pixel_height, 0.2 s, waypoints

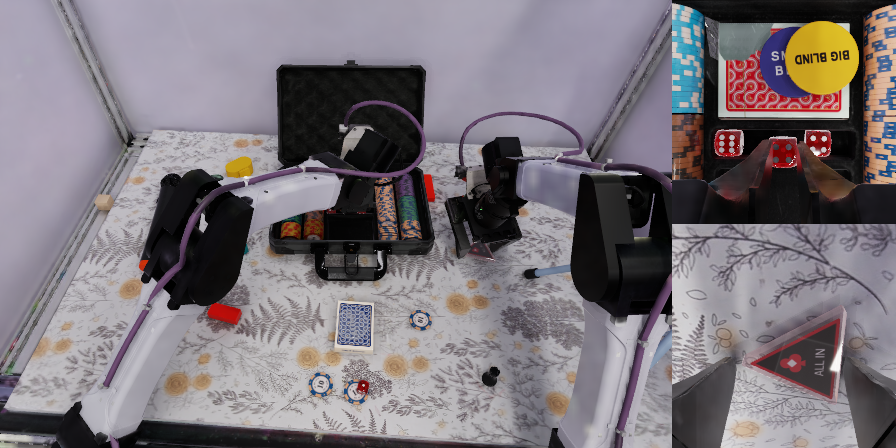R 280 695 529, -8 94 33, 98 0 22, 69. L 32 653 622, -1 65 76, 100 1 0, 16. Camera 712, 0 76 65, 100 0 0

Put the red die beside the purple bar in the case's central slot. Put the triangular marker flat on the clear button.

R475246017501501500476 L351203045499499500484
